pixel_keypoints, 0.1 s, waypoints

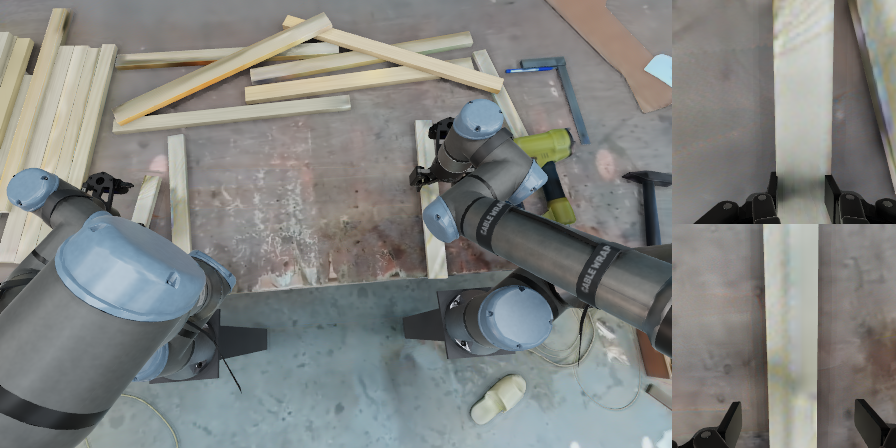R 258 -93 909, 2 30 95, 100 -1 -1, 88. L -518 31 893, 1 30 95, 99 9 -4, 38. Camera 895, -1 -30 -95

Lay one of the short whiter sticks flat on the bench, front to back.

R612416501578448501619447501 L276478466311503471303502469
